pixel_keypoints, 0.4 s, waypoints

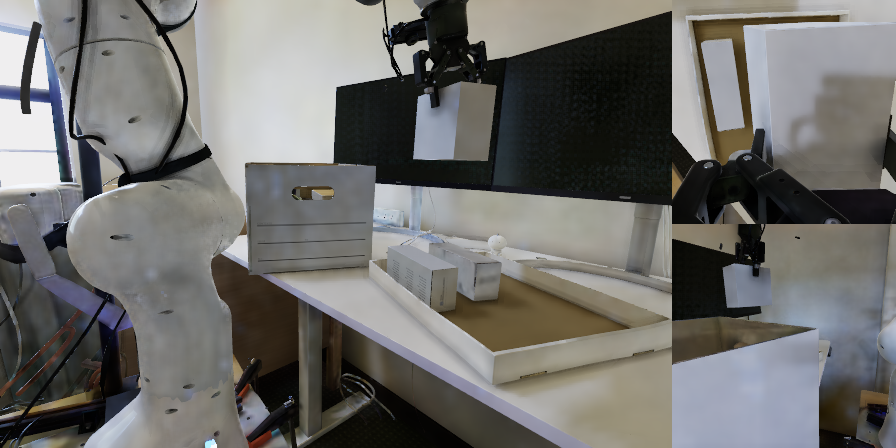R 235 -241 646, 19 96 22, 95 -24 19, 81. Camera 267, 1 -98 -19

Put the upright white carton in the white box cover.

R674273386664385395693374389
